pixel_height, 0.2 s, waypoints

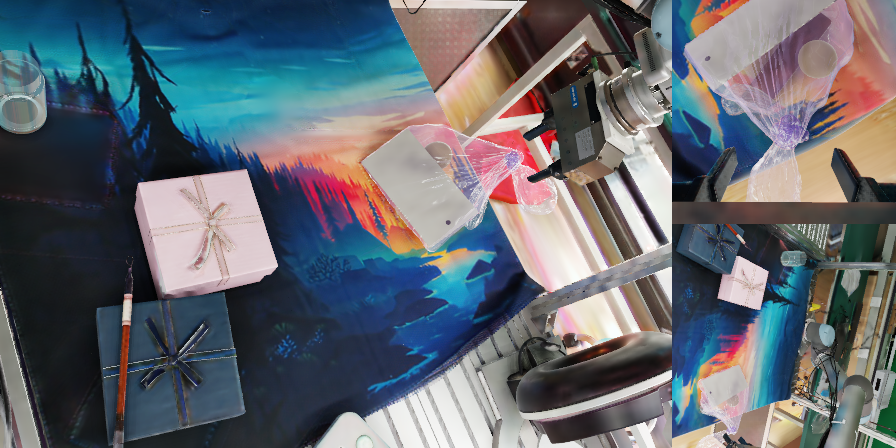R 601 596 492, -22 98 1, 5 0 100, 74. Camera 761, 35 83 43, 92 -39 0

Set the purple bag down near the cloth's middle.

R526160153500500500501
